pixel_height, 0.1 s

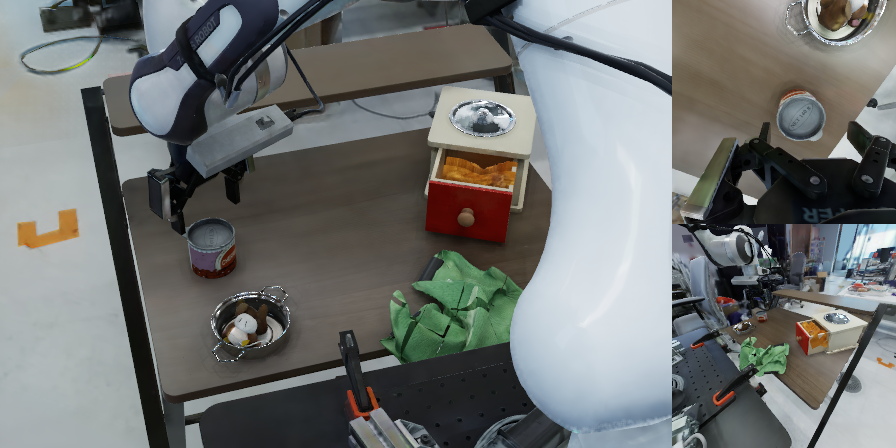R -172 807 968, 1 100 0, -72 1 -69, 88. Camera 898, 0 65 76, 100 0 0

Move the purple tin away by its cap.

R206216090500500501501
